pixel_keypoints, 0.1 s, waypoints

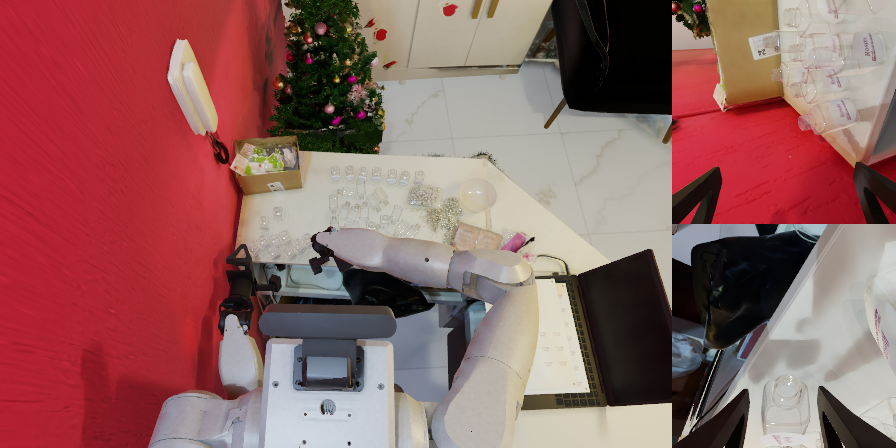R 46 95 1429, 32 24 92, -41 -84 37, 46. L -250 97 1344, 0 -70 72, 1 72 70, 90. Camera 1372, -1 -39 -92

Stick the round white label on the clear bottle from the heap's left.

R503535500519559501511535499 L405603500413570498408534502
